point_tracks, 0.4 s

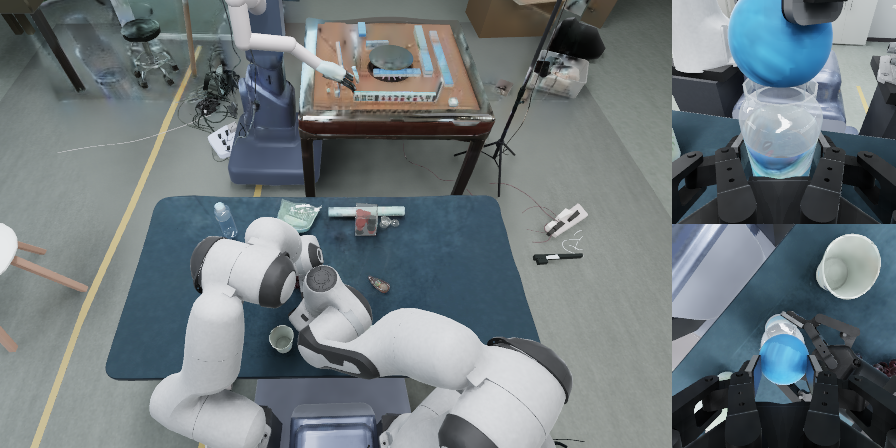R -39 298 1104, -2 54 84, -69 -62 38, 40. L -40 365 1196, 19 96 -18, -98 17 -12, 53. Camera 1256, 1 -56 -83
0: (322.4, 311.6, 1.003)
1: (329.7, 333.4, 1.092)
2: (315.8, 318.6, 1.115)
10: (316.5, 301.3, 1.218)
11: (312.0, 341.7, 1.191)
12: (334.5, 337.0, 1.200)

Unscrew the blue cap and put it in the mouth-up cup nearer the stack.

0: (324.9, 311.4, 1.000)
1: (330.7, 332.1, 1.092)
2: (319.1, 319.8, 1.111)
10: (316.5, 301.3, 1.218)
11: (308.9, 342.3, 1.190)
12: (337.6, 336.3, 1.202)
